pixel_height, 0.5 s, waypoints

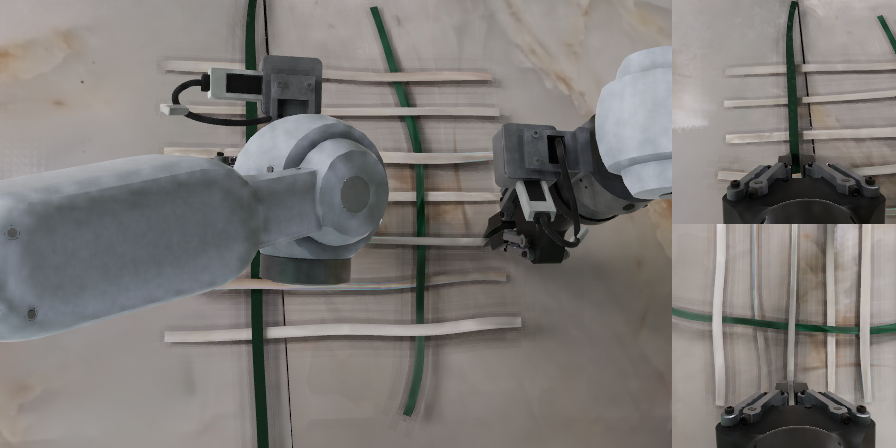R 321 854 237, -8 100 -1, -7 0 100, 6. L 97 858 288, -1 94 34, 100 0 3, 10. Camera 872, 19 94 27, 98 -20 0

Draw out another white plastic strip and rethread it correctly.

R489241018500500500518 L253176014500500500496
